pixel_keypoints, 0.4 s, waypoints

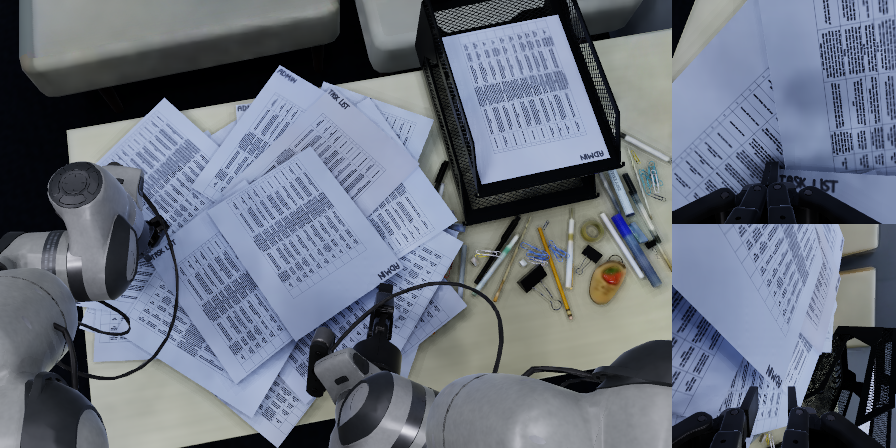R 76 117 1167, 14 -65 74, 9 -74 -67, 28. L -329 52 1265, 1 28 96, 78 -60 17, 0. Camera 1261, 0 -28 -96

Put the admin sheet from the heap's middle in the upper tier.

R532713504535636502538610505 L291518500316539500305552500
